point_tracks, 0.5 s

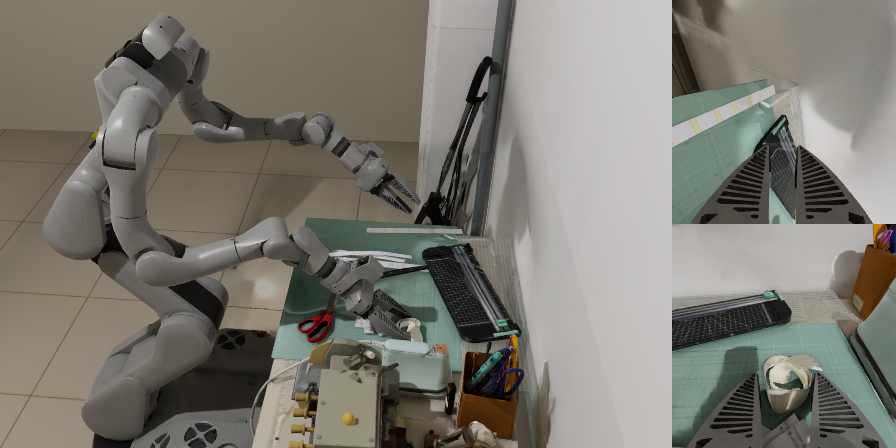R 165 250 1836, 76 60 27, -15 56 -82, 72. L 211 -53 2097, 77 63 7, 53 -57 -63, 33. Camera 1266, 0 -83 -56
0: (366.9, 298.2, 1.804)
1: (404.8, 314.0, 1.873)
2: (401.9, 339.0, 1.798)
10: (378.5, 177.5, 2.088)
11: (417.1, 199.3, 2.080)
12: (405.9, 210.4, 2.114)

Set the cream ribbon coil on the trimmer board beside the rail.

0: (367.1, 298.1, 1.803)
1: (405.0, 315.3, 1.868)
2: (402.3, 337.5, 1.801)
10: (378.5, 177.5, 2.088)
11: (417.2, 199.1, 2.080)
12: (405.8, 210.5, 2.114)
